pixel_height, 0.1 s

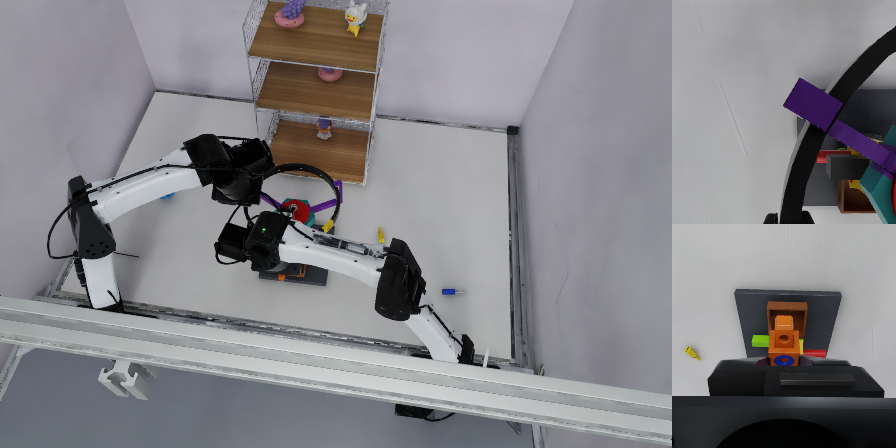R -105 1023 561, 9 89 45, -99 4 12, 22. L -195 974 694, 6 92 40, 99 -1 -13, 9. Camera 1202, 1 84 54, 100 -1 0

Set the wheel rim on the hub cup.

R285257180502500500478 L247196225499500501491
